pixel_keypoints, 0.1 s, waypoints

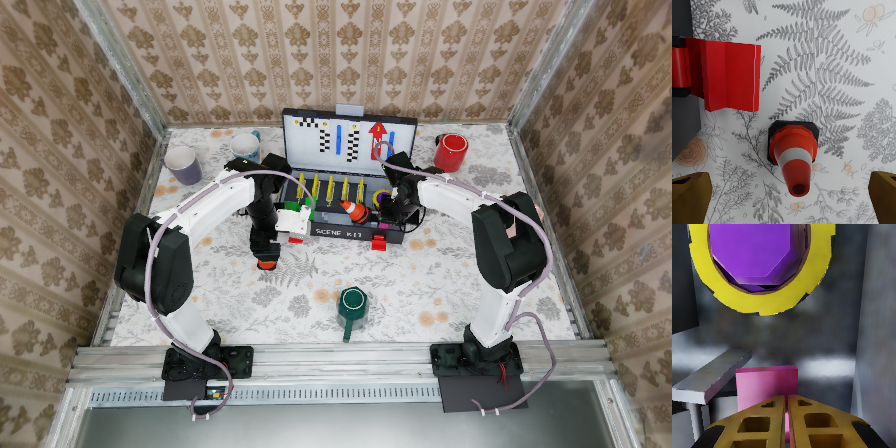R 143 -9 992, -16 31 94, 98 18 10, 0. L -150 41 903, 8 55 83, -1 83 -55, 77. Camera 901, -1 -51 -86

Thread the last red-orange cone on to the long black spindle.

R567472505547494504557497505 L420490494428558499434502498
